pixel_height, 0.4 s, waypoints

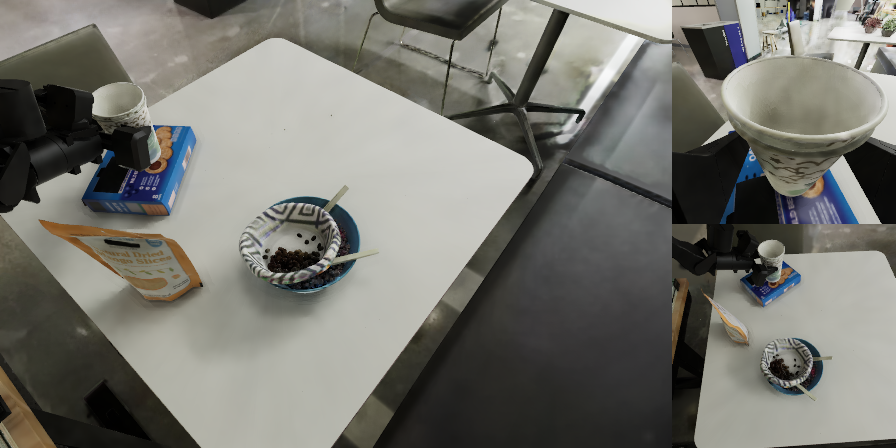R -358 441 512, 28 38 88, 95 1 -30, 74. Camera 572, 0 82 57, 100 0 0

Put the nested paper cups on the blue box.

R128131117500497497498
